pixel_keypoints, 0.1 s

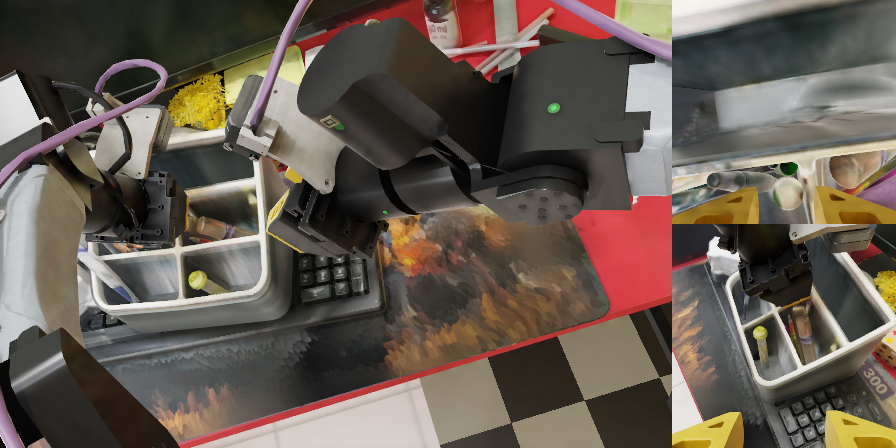R -35 -22 568, -63 9 77, 32 -88 36, 29. L -180 -12 756, 21 5 98, 98 4 -21, 18. Camera 735, -26 -47 -84

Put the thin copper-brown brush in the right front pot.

R562425500445495501465421499 L263466495340483496309481495
